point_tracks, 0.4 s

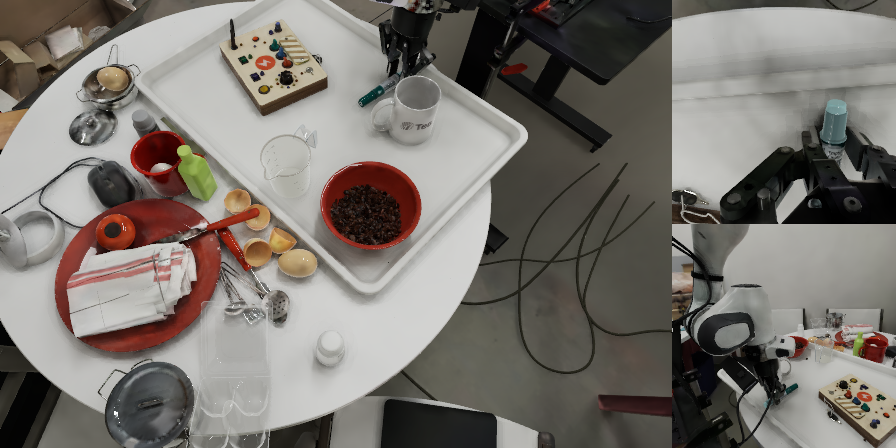R 123 -296 899, -9 51 86, 64 69 -35, 28. Camera 684, 0 -46 -89
0: (411.1, 23.1, 0.796)
1: (389.2, 69.7, 0.908)
2: (405.8, 83.5, 0.891)

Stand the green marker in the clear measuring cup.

0: (411.5, 23.5, 0.798)
1: (394.5, 74.1, 0.904)
2: (401.3, 79.9, 0.896)
